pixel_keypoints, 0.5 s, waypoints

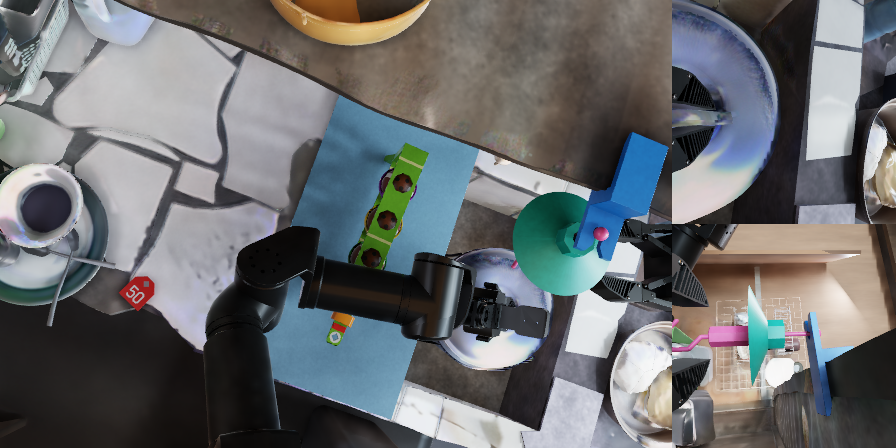R 294 37 699, -94 -14 -32, 8 -98 19, 42. L 327 171 1189, 55 14 82, -17 98 -6, 14. Camera 1380, 12 -13 -98

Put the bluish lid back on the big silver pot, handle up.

R838566500758592500758506501 L643632521664642520665627519
